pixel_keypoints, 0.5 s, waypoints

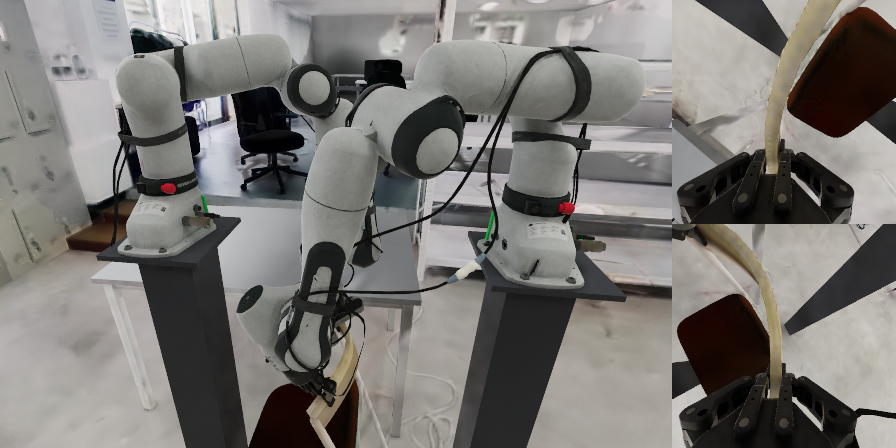R -22 420 874, 43 78 46, 75 -3 -66, 17. L 13 311 1117, 20 74 64, -86 44 -25, 18. Camera 1476, 0 -91 -42

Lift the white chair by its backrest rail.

R469717499489759492496763504 L497615497503652499509648495
